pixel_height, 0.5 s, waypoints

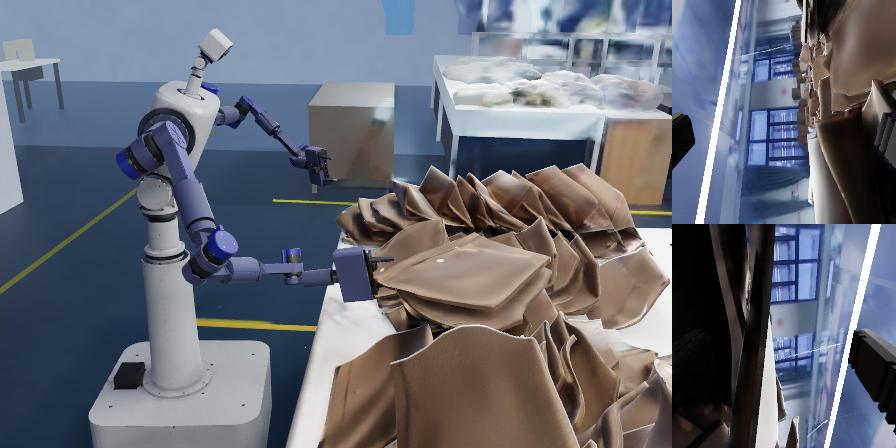R 151 702 1558, 96 -20 -21, -21 -98 -1, 62. L -12 646 2391, 57 -10 -81, 17 99 0, 82. Base. Camera 923, 0 34 94, 100 0 0

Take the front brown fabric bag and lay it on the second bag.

R357275196501499500501 L333169277500500500501 B500500501
